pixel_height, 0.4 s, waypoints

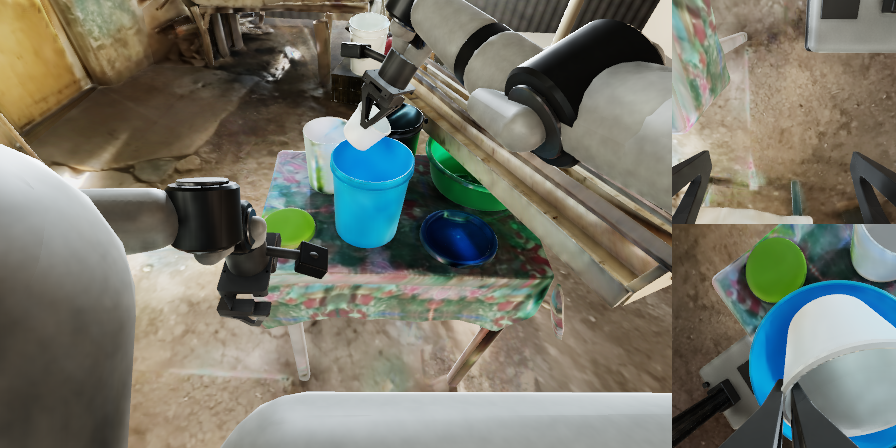R 60 324 585, -43 90 1, 56 26 79, 4. L -119 454 283, 0 100 0, -1 0 -100, 89. Base. Camera 625, 0 72 69, 100 0 0

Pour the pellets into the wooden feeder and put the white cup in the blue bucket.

R373145248497502499496 B500500500
